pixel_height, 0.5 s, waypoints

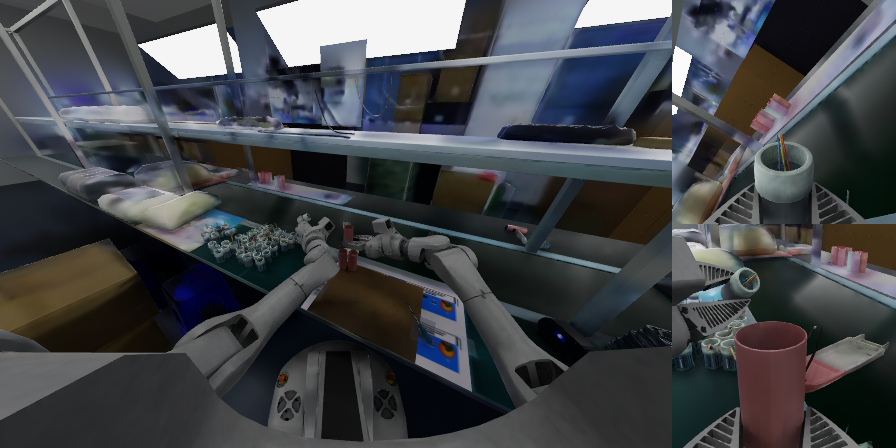R 58 443 632, -68 35 64, 69 1 72, 38. L -146 415 746, -33 13 93, 54 84 8, 30. Base. Camera 584, 1 50 87, 100 -1 0

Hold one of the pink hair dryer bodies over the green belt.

R344234151501486500462 L311212209498526555470
